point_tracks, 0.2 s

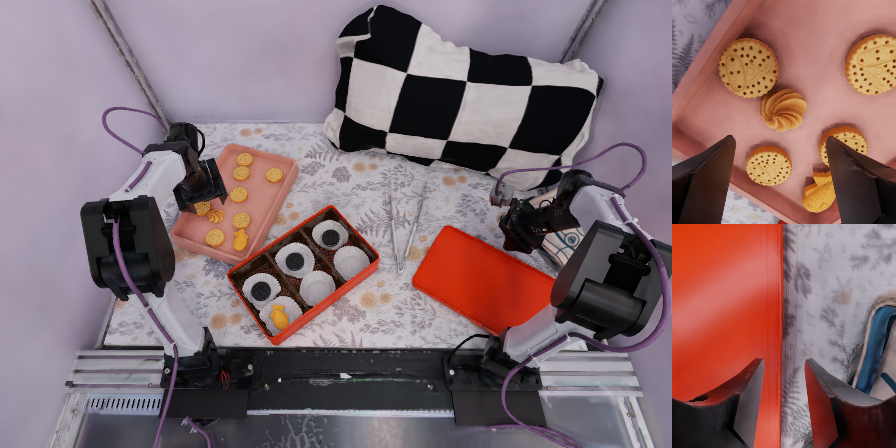R 417 39 877, -40 20 90, 55 -73 40, 34. L -330 -54 935, -13 17 98, 92 -34 18, 66. Camera 857, -2 -51 -86
0: (555.6, 231.2, 0.769)
1: (504.8, 248.5, 0.866)
2: (512.8, 231.7, 0.888)
10: (196.2, 191.0, 0.817)
11: (224.0, 197.6, 0.943)
12: (191.1, 208.7, 0.927)

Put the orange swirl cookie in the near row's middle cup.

0: (555.5, 231.2, 0.769)
1: (504.7, 248.5, 0.866)
2: (512.6, 231.8, 0.888)
10: (196.1, 190.4, 0.818)
11: (224.0, 197.1, 0.943)
12: (191.0, 208.2, 0.927)
